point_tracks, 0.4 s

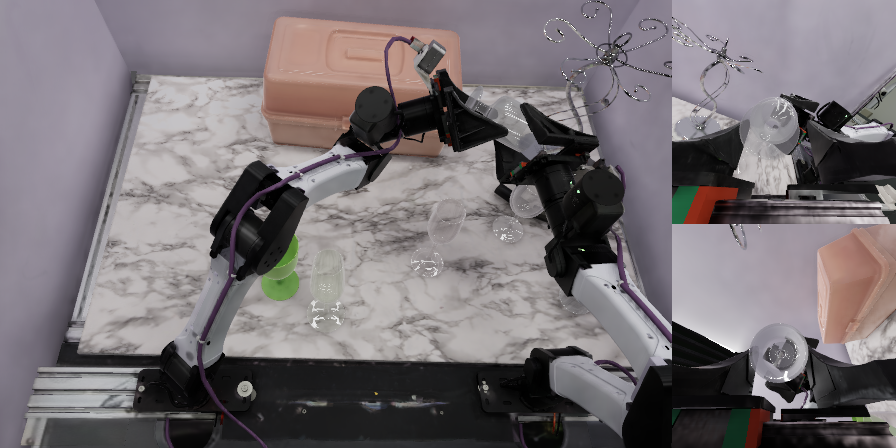R 294 -160 810, -15 -90 42, -32 45 83, 68. L 254 -170 801, 95 -21 -24, -12 47 -88, 91. Camera 936, 3 -49 -87
0: (540.2, 189.4, 0.759)
1: (534.5, 108.2, 0.773)
2: (500.4, 141.4, 0.847)
10: (419.9, 137.2, 0.831)
11: (499.2, 128.9, 0.753)
12: (488.4, 109.5, 0.850)

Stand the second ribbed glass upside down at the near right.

0: (540.2, 189.4, 0.759)
1: (526.1, 116.4, 0.790)
2: (507.7, 134.3, 0.830)
10: (427.0, 137.1, 0.833)
11: (507.1, 126.8, 0.756)
12: (494.1, 108.0, 0.854)
